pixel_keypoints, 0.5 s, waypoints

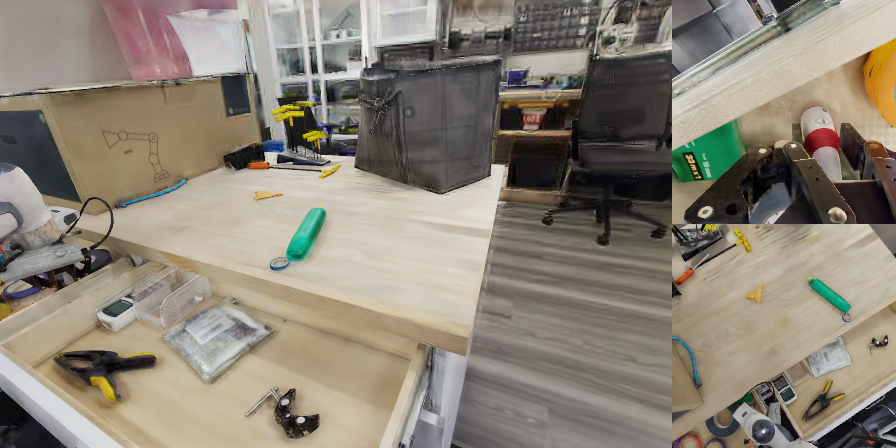R -665 161 818, -6 78 62, -84 30 -45, 33. Camera 333, -8 -89 -44

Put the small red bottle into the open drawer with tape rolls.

R203516450244565459211579451
